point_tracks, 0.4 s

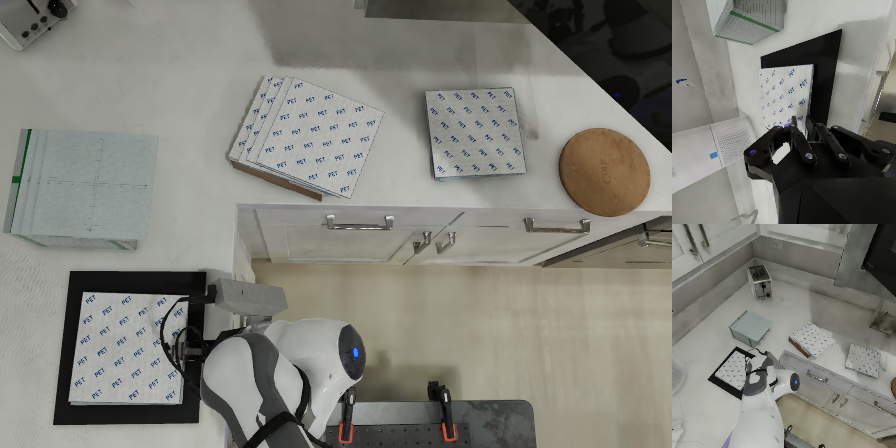R -251 210 895, -80 13 58, 60 20 78, 20. Camera 990, 6 -23 -97
0: (234.7, 352.1, 0.824)
1: (174.4, 350.9, 0.879)
2: (194.2, 351.3, 0.910)

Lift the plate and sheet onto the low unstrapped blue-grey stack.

0: (239.9, 352.8, 0.824)
1: (179.1, 351.7, 0.878)
2: (198.5, 351.9, 0.909)
